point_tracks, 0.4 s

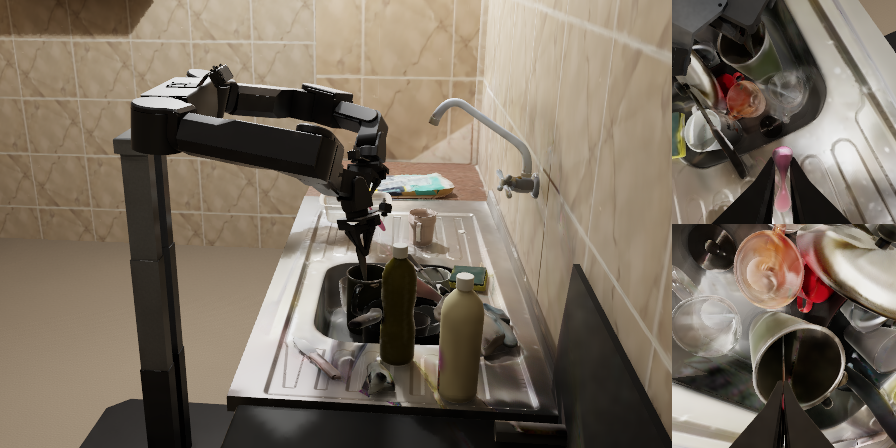R 71 68 1841, 20 97 15, 57 1 -82, 1. L 80 -71 2003, -11 96 -27, -88 4 48, 11. Camera 789, 0 -94 -34
0: (355.3, 204.6, 1.823)
1: (362.1, 251.2, 1.849)
2: (367.1, 251.6, 1.832)
10: (369.4, 156.7, 2.036)
11: (360.2, 198.2, 2.010)
12: (370.5, 197.5, 1.995)

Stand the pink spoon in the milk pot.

0: (355.4, 207.1, 1.825)
1: (359.8, 253.7, 1.858)
2: (369.9, 254.2, 1.824)
10: (369.4, 156.7, 2.036)
11: (362.0, 198.1, 2.008)
12: (368.6, 197.6, 1.998)
